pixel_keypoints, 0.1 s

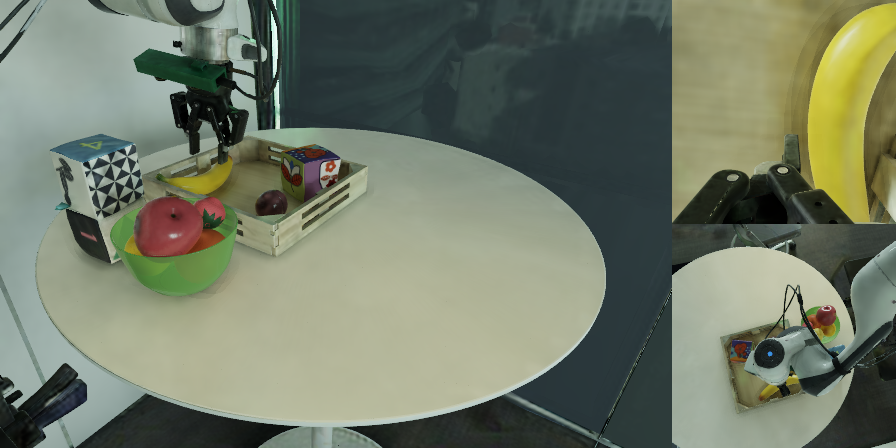R -228 -127 797, -15 84 52, -92 -31 24, 57. Camera 368, 3 -87 -49

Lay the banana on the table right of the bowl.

R373312510390418510357400510
